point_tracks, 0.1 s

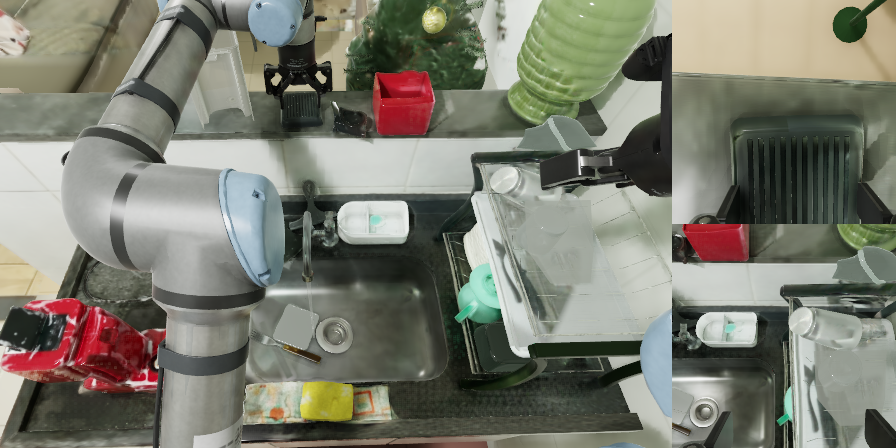R 297 -53 463, 0 7 100, 100 -2 1, 88. L -81 -272 875, -1 56 83, 100 -6 6, 80. Camera 901, 1 -55 -84
0: (665.4, 155.9, 0.344)
1: (535.8, 181.7, 0.463)
2: (623.8, 180.0, 0.464)
10: (297.0, 57.6, 0.775)
11: (322.5, 104.7, 0.878)
12: (279.1, 106.5, 0.872)

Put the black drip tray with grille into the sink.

10: (296.9, 57.0, 0.774)
11: (313.8, 104.5, 0.875)
12: (287.6, 105.6, 0.872)
